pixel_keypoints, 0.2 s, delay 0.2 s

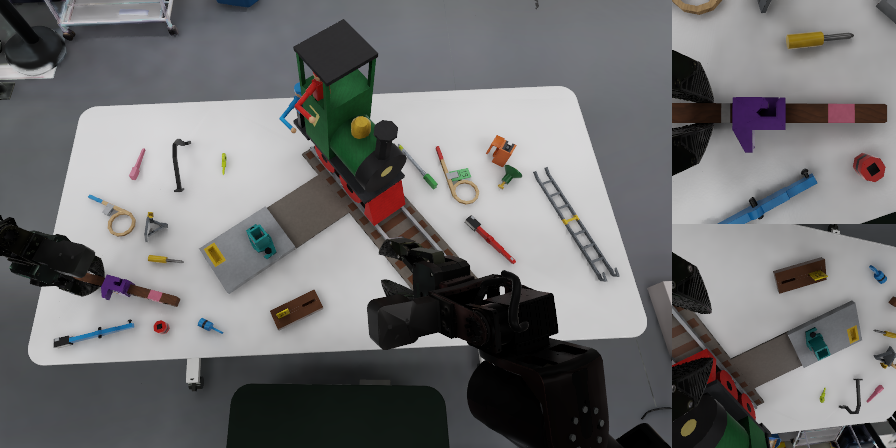R 77 68 681, -41 -12 90, -8 -98 -17, 42. L -479 112 869, 15 40 90, -25 90 -36, 18. Camera 856, -1 -39 -92

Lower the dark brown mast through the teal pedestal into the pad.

R596593500550595501548534500 L210548469255586476259571469
